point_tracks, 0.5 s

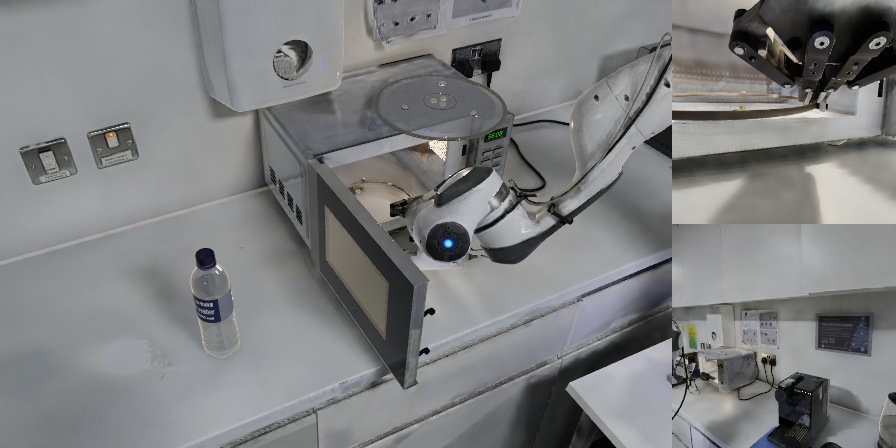R 166 -46 1325, -3 -22 97, 100 -4 3, 6. Camera 877, -1 -77 -63
0: (424.6, 213.9, 1.208)
1: (408.7, 202.3, 1.325)
2: (421.1, 201.8, 1.325)

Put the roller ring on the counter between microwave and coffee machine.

0: (462.9, 229.6, 1.131)
1: (442.1, 214.0, 1.246)
2: (452.1, 213.5, 1.247)
